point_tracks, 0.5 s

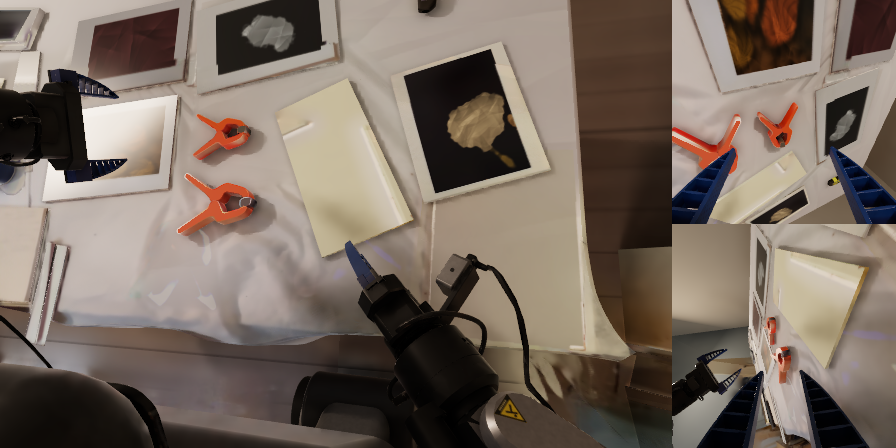R 27 46 609, -43 -61 67, 44 50 74, 35. L -349 -151 707, 40 -17 90, -7 -99 -15, 95. Camera 699, -26 -24 -93
0: (402.0, 324.6, 0.529)
1: (347.3, 248.3, 0.588)
2: (363.8, 266.4, 0.629)
10: (40.4, 126.3, 0.598)
11: (110.6, 91.3, 0.698)
12: (121.0, 164.9, 0.715)

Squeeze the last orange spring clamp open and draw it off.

done
